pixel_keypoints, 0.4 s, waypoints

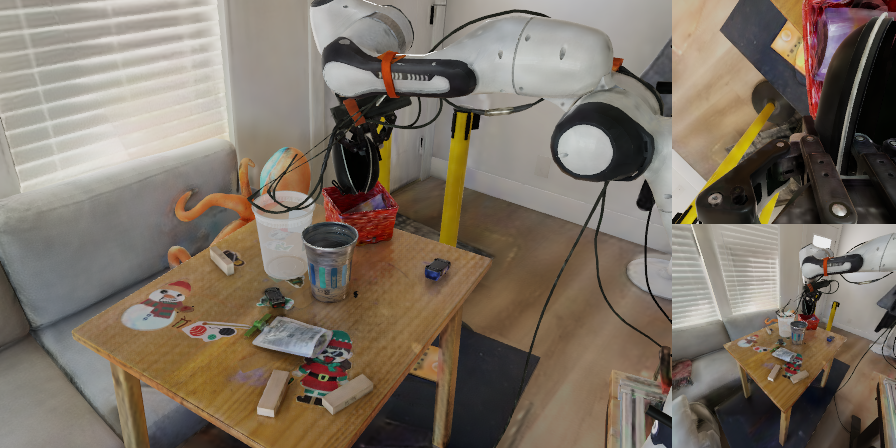R 78 -143 1194, 27 71 65, -94 34 1, 18. Camera 620, 0 -87 -49

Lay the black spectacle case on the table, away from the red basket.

R564354396587440379577444382
